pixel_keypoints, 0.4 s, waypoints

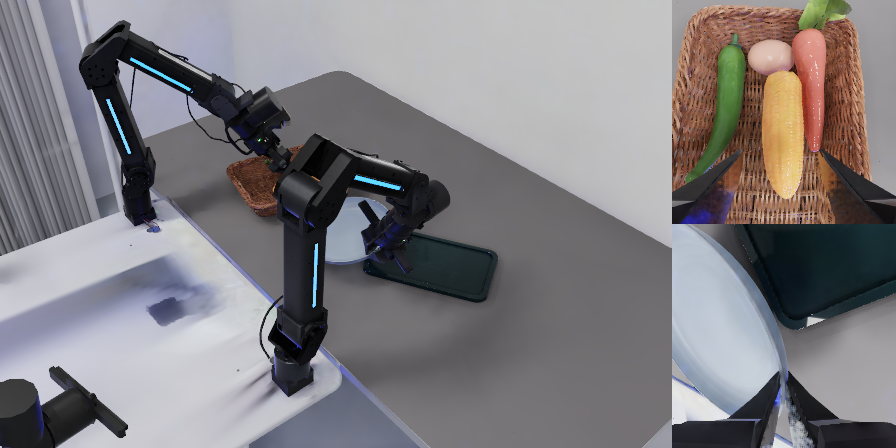R 69 61 1343, -33 43 84, 55 81 -20, 4. L -120 -138 1567, 49 48 73, 49 54 -68, 57. Camera 975, 0 -78 -63

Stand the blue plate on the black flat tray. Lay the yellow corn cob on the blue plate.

R560508501532540500537550501 L419382508456437507440411509
